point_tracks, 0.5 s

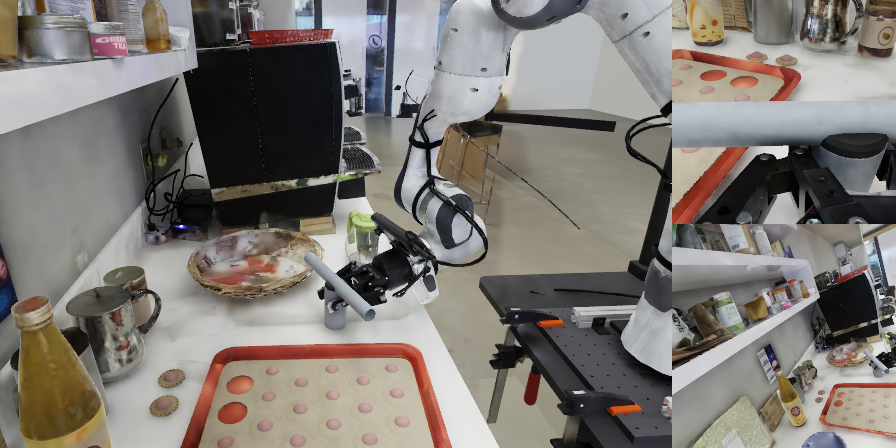R -14 142 855, -89 38 -25, -39 -35 85, 44. Camera 514, 0 -93 -38
0: (383.5, 273.6, 0.885)
1: (335.2, 308.4, 0.828)
2: (322.3, 291.6, 0.882)

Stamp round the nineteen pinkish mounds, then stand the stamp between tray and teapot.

0: (383.7, 274.2, 0.887)
1: (339.8, 314.9, 0.814)
2: (319.2, 288.3, 0.899)
